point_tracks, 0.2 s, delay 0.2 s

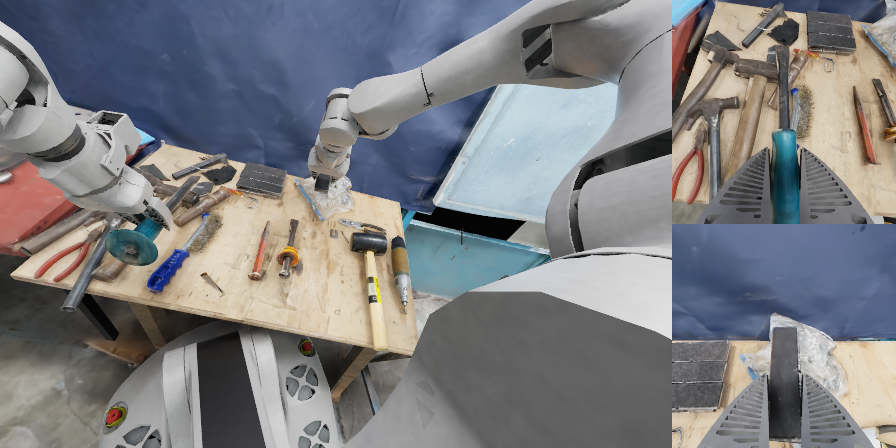R -36 -141 820, -14 16 98, 97 22 11, 42. L -359 -3 538, -14 39 91, 99 12 10, 39. Base. Head -27 47. Camera 577, 23 -70 -68
0: (328.6, 162.2, 0.703)
1: (314.0, 174.8, 0.817)
2: (333.9, 179.8, 0.823)
10: (119.1, 192.4, 0.429)
11: (170.5, 224.2, 0.541)
12: (139.1, 220.7, 0.535)
base: (0.000, 0.000, 0.000)
head: (-0.478, 0.824)

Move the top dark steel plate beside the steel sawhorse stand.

0: (335.0, 163.5, 0.705)
1: (327.1, 177.7, 0.822)
2: (333.4, 179.4, 0.823)
10: (131.8, 193.4, 0.433)
11: (170.1, 223.7, 0.543)
12: (159.6, 222.5, 0.542)
head: (-0.479, 0.823)
